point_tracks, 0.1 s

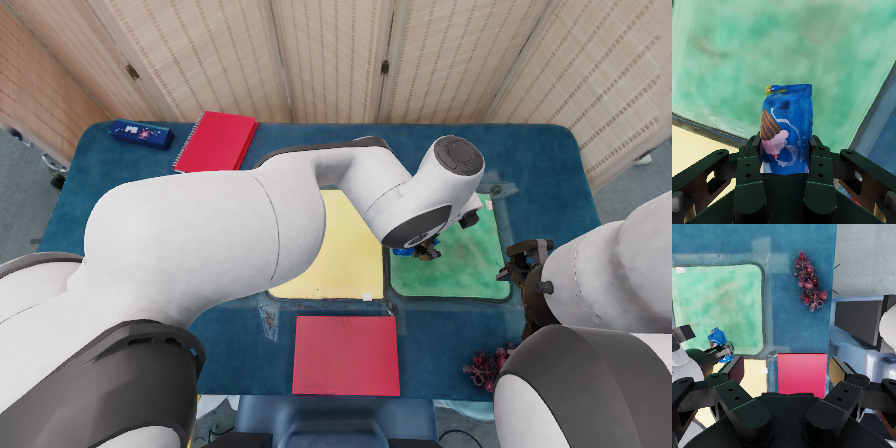R 226 115 422, 4 37 93, -3 93 -37, 85. L 171 42 731, 3 41 91, 35 85 -39, 38. Camera 761, -2 -40 -91
0: (568.6, 298.0, 0.310)
1: (504.4, 272.9, 0.441)
2: (518.4, 356.9, 0.402)
10: (424.5, 220.4, 0.622)
11: (418.5, 254.3, 0.720)
12: (407.1, 231.7, 0.742)

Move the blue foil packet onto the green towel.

10: (440.9, 214.2, 0.629)
11: (432.3, 248.5, 0.728)
12: (420.8, 226.5, 0.750)
